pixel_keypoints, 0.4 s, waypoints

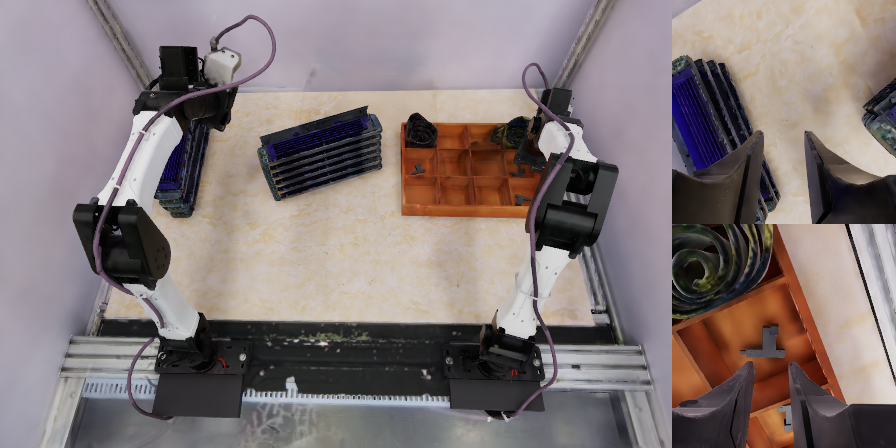R 471 -147 1072, 28 0 96, 89 38 -26, 26. L -253 -244 961, 20 -33 92, 90 44 -4, 30. Camera 956, -6 -48 -88

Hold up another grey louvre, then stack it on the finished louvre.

R693406522679406518697416518 L343330529373339536348330530
